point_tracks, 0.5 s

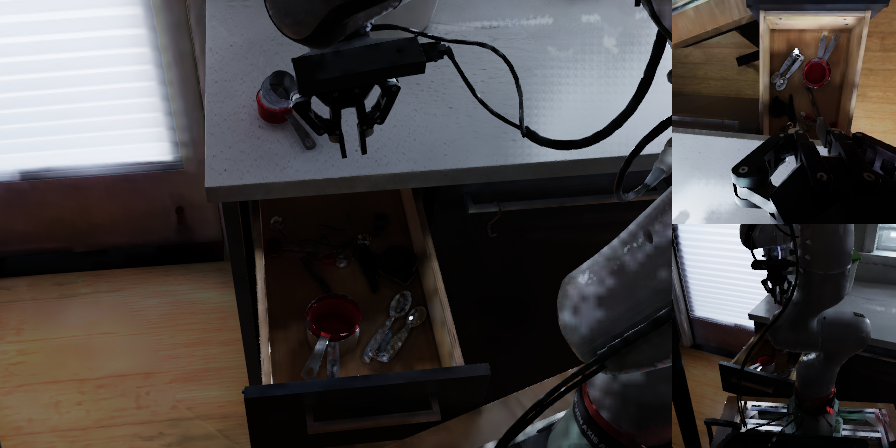R 21 -101 1023, 12 74 66, -98 18 -2, 23. Camera 829, 0 -68 -73
0: (340.9, 63.2, 0.945)
1: (368.5, 142.2, 1.024)
2: (335.9, 148.3, 1.023)

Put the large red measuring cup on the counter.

0: (339.0, 125.3, 0.984)
1: (360.5, 200.2, 1.061)
2: (329.0, 201.5, 1.063)
